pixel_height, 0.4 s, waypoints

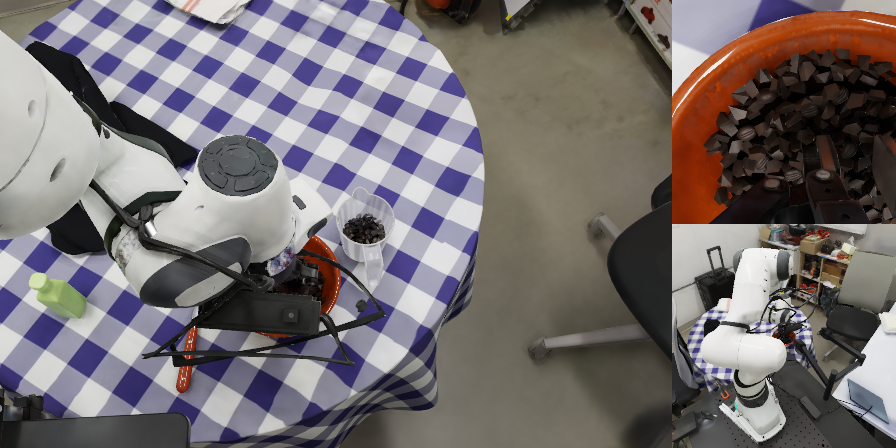R -91 780 272, 0 100 0, -100 0 8, 24. Camera 822, 0 90 44, 100 0 0

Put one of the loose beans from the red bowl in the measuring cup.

R275294027500500500501
